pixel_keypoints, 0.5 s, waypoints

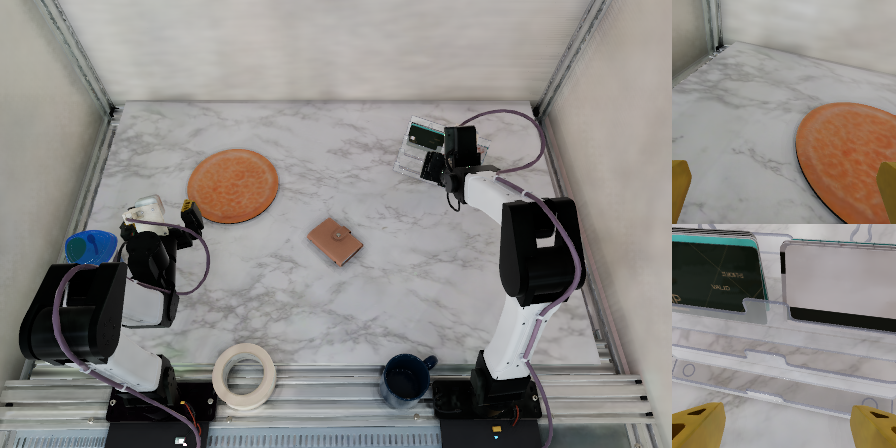R 253 -125 1084, 7 -21 98, 97 26 -1, 62. L -359 -30 983, -19 -74 64, 97 -24 1, 93. Camera 944, 1 -51 -86

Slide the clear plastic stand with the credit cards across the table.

R601398509586410514612424503
